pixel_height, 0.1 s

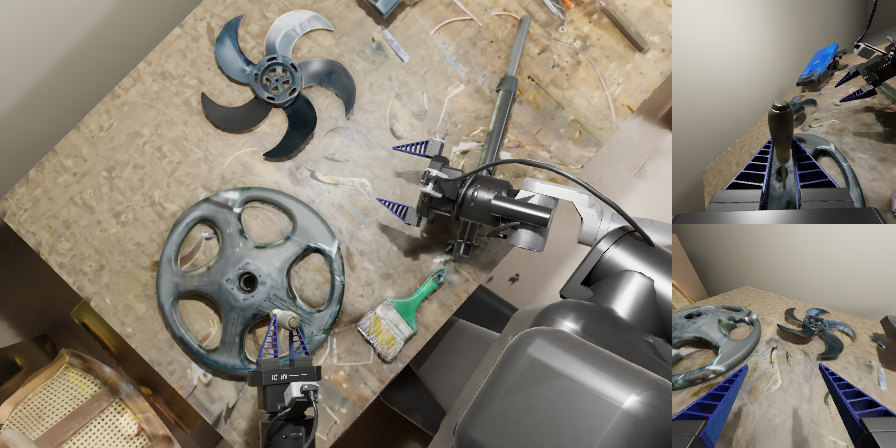R 105 1013 193, -88 35 31, 29 -11 95, 103. L -89 888 -80, -4 13 99, 92 40 -1, 26. Camera 1166, 0 100 9, 100 0 0

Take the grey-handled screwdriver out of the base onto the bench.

R400170150505486488499 L288326279484505505474
